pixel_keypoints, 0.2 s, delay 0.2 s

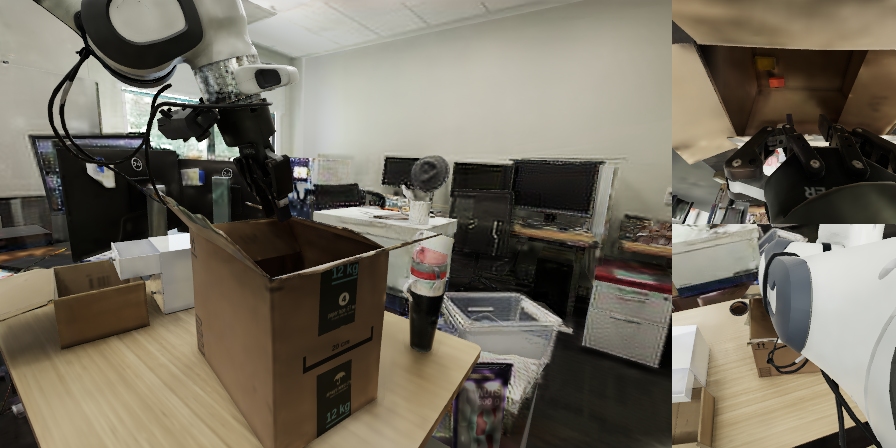R -94 -19 515, 23 89 40, -63 -18 76, 41. Camera 406, 4 -98 -21

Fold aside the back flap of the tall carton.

R447384566478492566460484554
